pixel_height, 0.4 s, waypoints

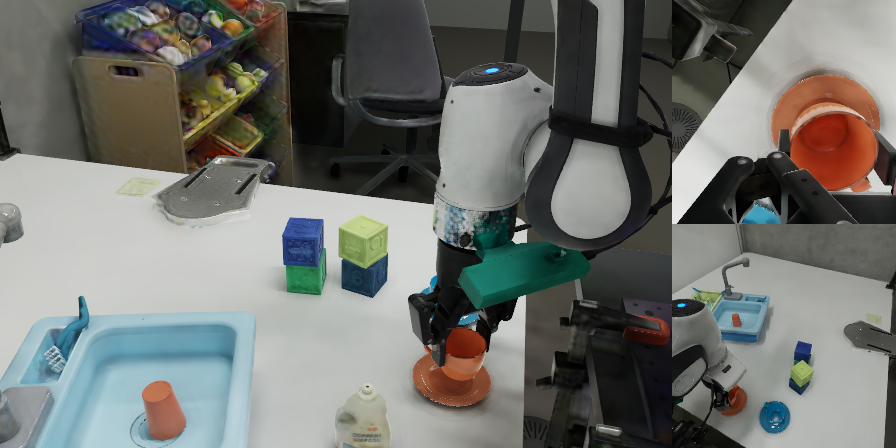R 152 513 580, 2 100 -1, -92 1 -39, 59. Camera 569, 0 50 87, 100 0 0

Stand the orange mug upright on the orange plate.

R453356044501500502459
